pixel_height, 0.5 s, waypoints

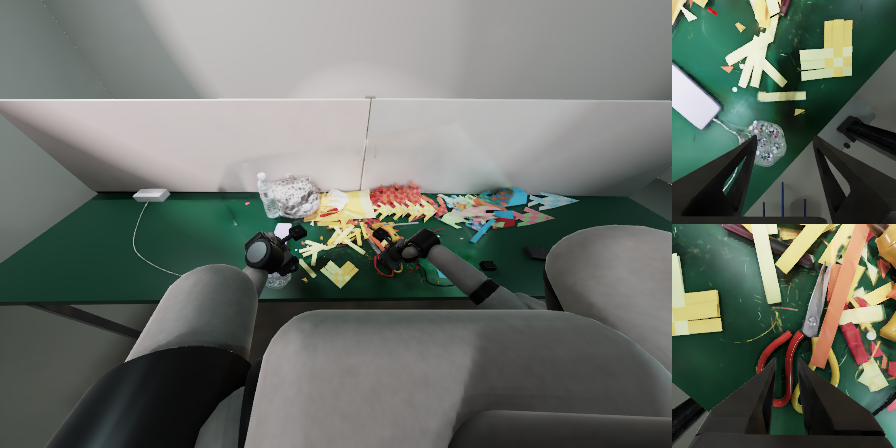R 185 629 403, -28 91 31, 76 1 65, 25. L -154 547 343, 26 94 22, 65 0 -76, 68. Base. Camera 658, 0 72 69, 100 0 0

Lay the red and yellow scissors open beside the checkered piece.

R384261019501501499501 L290262112500500500501 B500500500
